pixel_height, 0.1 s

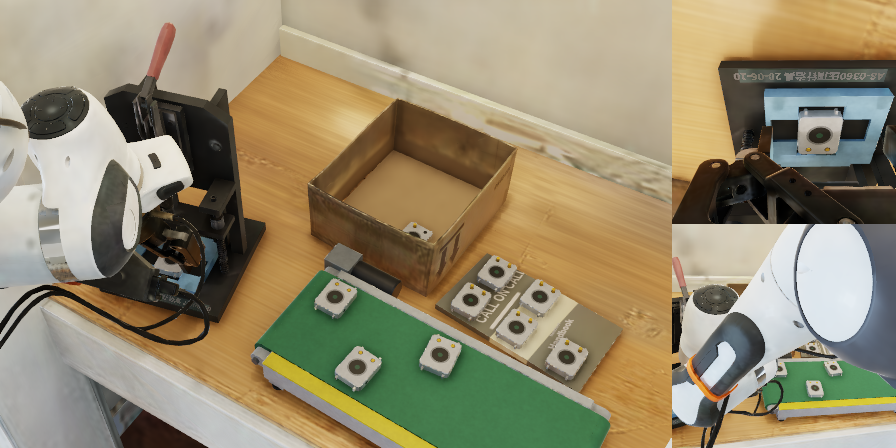R -227 823 687, 9 96 28, -95 1 30, 81. Camera 899, 0 74 67, 100 0 0

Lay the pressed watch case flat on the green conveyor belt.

R160254077500500500501
